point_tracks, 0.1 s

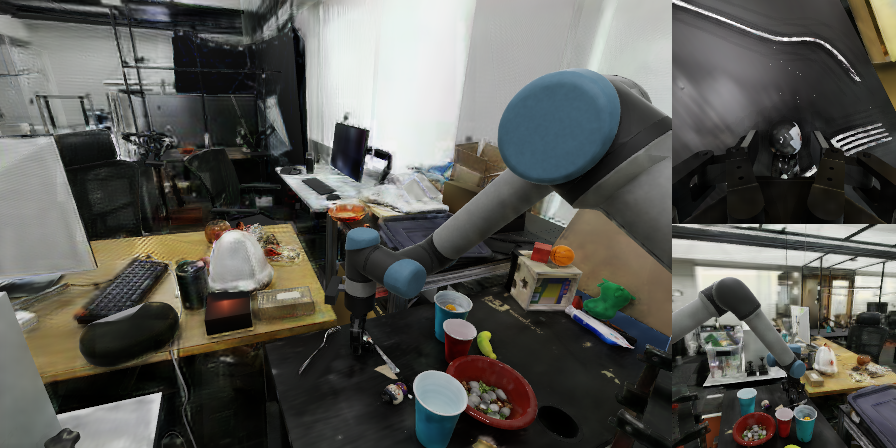R 56 300 836, -1 93 36, 20 -35 91, 47. Camera 619, 2 -93 -37
0: (359.7, 301.2, 0.792)
1: (356.0, 349.9, 0.805)
2: (359.5, 332.1, 0.867)

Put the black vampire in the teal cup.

0: (359.5, 304.4, 0.797)
1: (355.7, 352.7, 0.810)
2: (359.3, 334.9, 0.871)
